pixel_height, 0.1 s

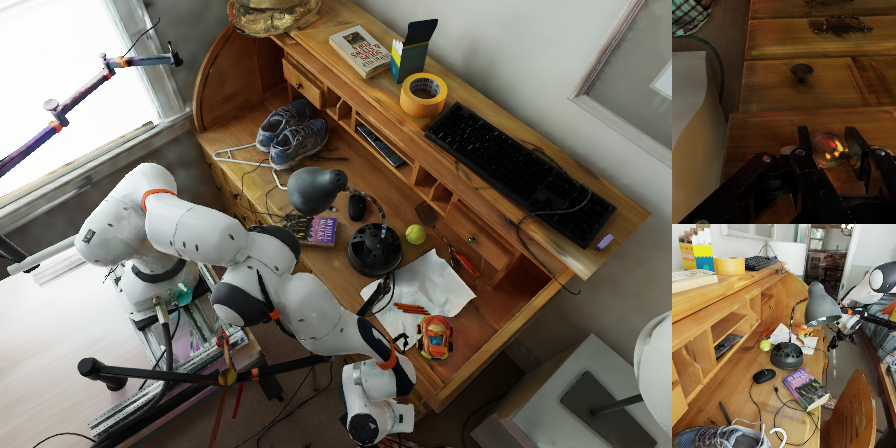R 162 1380 212, 30 90 31, -63 -5 77, 31. Camera 1446, 0 86 50, 100 0 0

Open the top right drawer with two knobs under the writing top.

R375418066497499501469
